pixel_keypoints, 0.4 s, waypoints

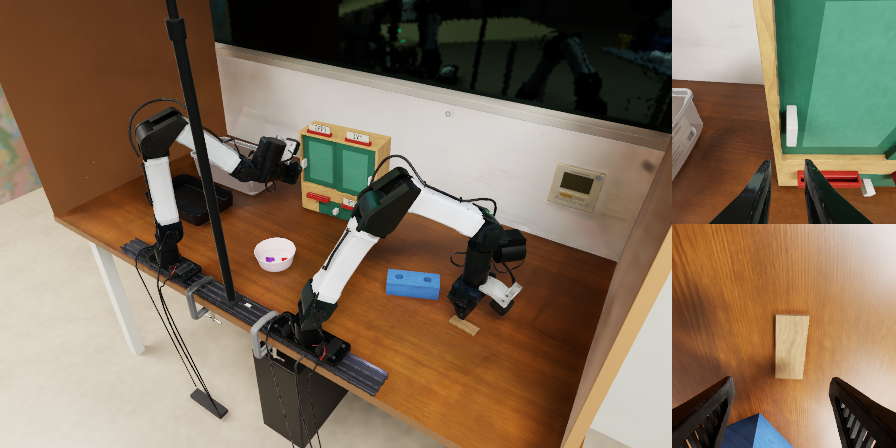R 327 203 1171, 2 82 58, -65 45 -61, 70. L -126 -175 1507, 43 -16 89, 88 27 -38, 24. Camera 901, -1 -82 -57

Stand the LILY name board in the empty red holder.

R638574503638615500623643504 L440422500467420499454414501
